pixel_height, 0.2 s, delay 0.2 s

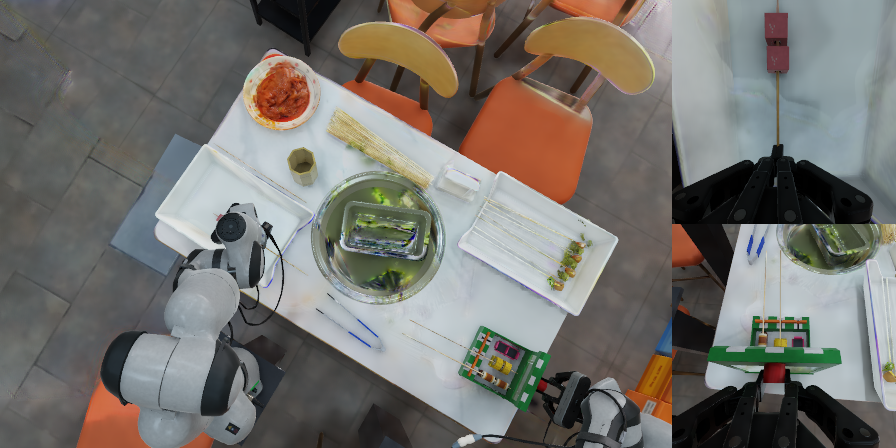R 519 1289 -236, -38 90 20, 44 -1 90, 27. L -225 1440 137, 4 100 -2, 54 -1 84, 2. Camera 1475, 0 99 14, 100 0 0

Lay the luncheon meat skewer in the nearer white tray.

R542385185500501500498 L261246035500500500498
